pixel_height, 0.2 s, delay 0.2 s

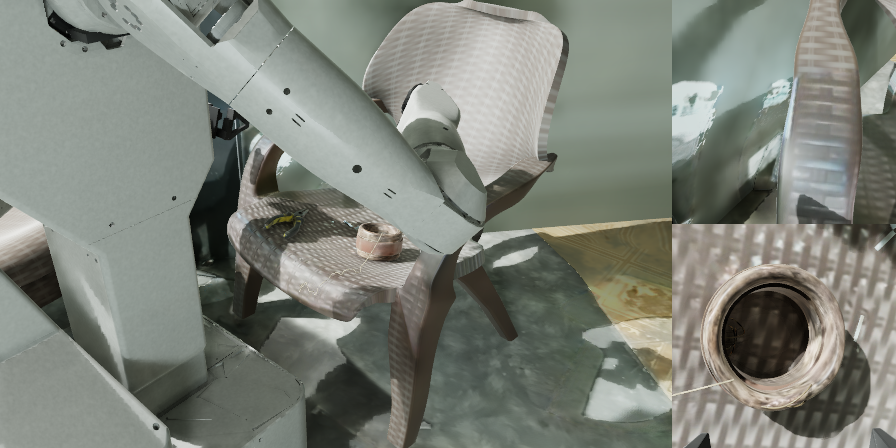R 122 625 1190, -22 96 17, 61 0 79, 59. L -240 536 1371, 61 33 72, 76 0 -65, 89. Camera 808, 0 51 86, 100 0 0

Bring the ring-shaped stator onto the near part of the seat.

R390185169463477483501
